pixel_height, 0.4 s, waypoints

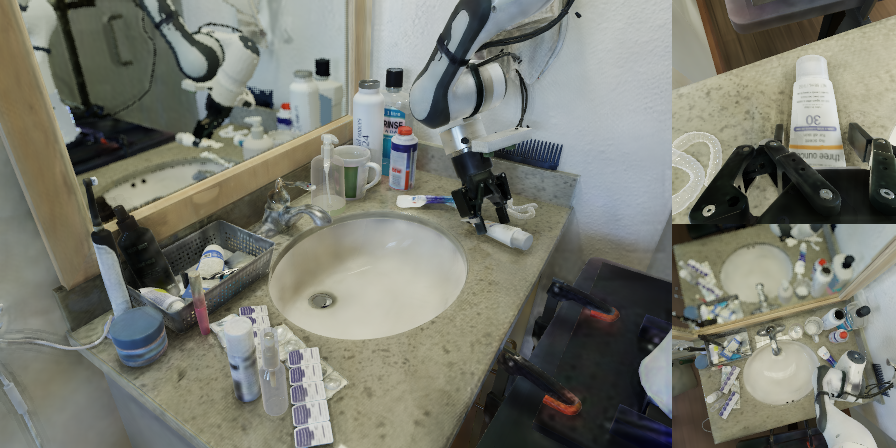R 322 481 801, 32 83 -46, -82 0 -58, 67. Camera 503, 0 51 86, 100 1 0

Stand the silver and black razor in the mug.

R478166160509551494500
